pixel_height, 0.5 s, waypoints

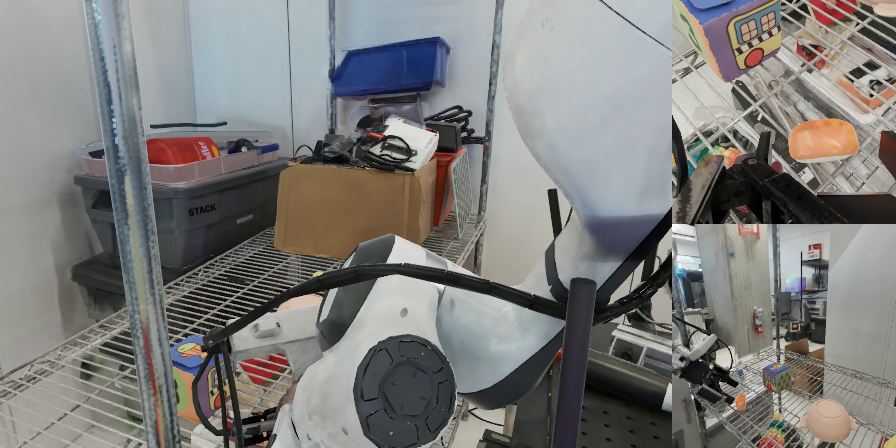R -59 422 515, -30 65 70, 92 1 38, 79. Camera 469, 0 31 95, 100 0 0

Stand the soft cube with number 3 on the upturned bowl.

R258359100456540502509
